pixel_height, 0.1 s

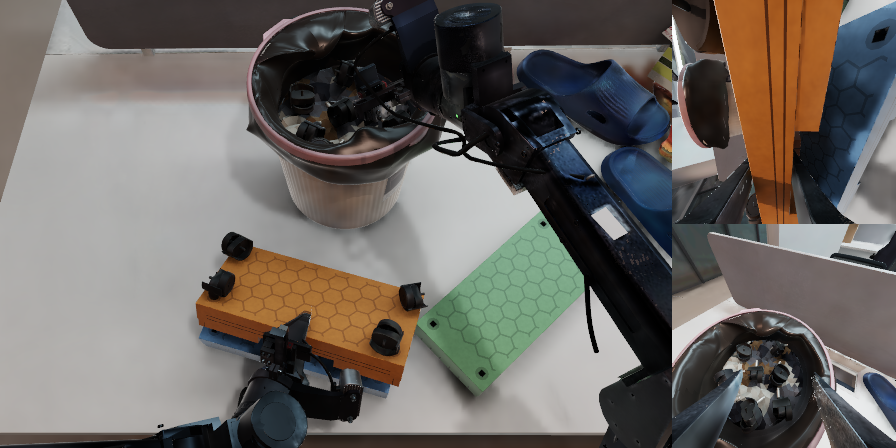R 56 542 498, -42 49 76, 87 0 49, 70. L -56 732 218, 30 39 87, -9 92 -38, 30. Camera 855, -2 89 45, 100 2 0

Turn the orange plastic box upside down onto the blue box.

R390062314500500500501 L296331117502495505470
